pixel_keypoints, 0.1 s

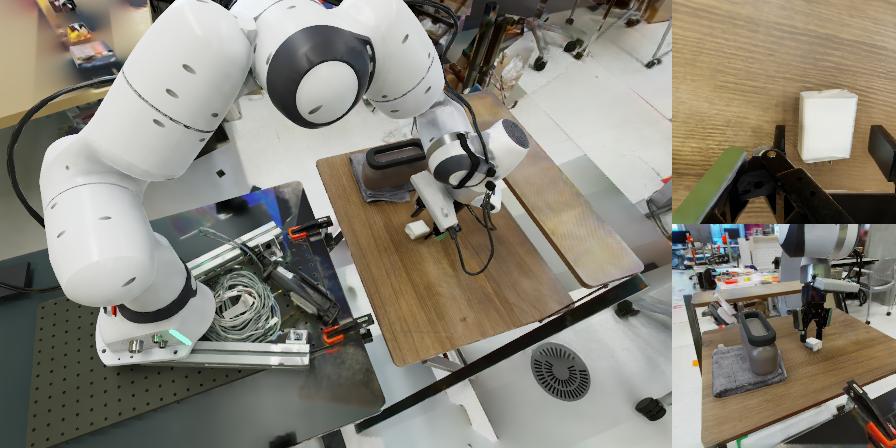R 217 6 974, -32 50 81, -43 -84 35, 62. Camera 833, 0 -57 -82

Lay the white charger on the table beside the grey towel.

R619450462602520459579465470
